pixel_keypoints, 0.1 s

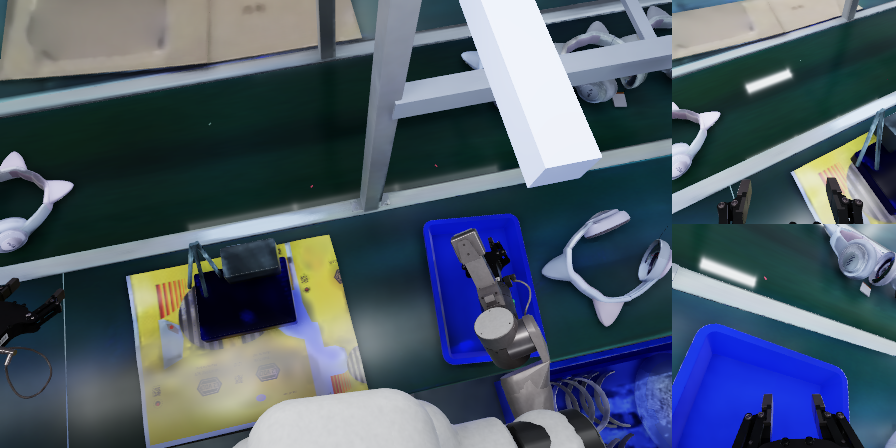R 300 47 1031, 9 -54 84, 87 -36 -33, 36. L -482 108 801, 18 -56 81, 97 22 -7, 70. Camera 1072, 0 -33 -94

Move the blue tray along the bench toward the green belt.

R611596502594543499623531497
